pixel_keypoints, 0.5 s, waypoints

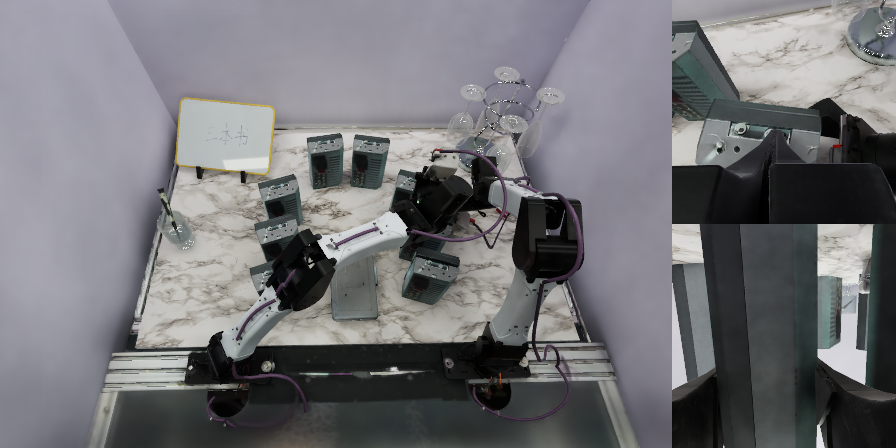R 221 -66 1014, -76 11 64, -29 82 -49, 59. L 221 -106 934, 11 -69 72, 99 15 -2, 0. Camera 940, 1 -50 -87

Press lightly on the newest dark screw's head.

R622453500583449497578479502 L592482494593433491585432492
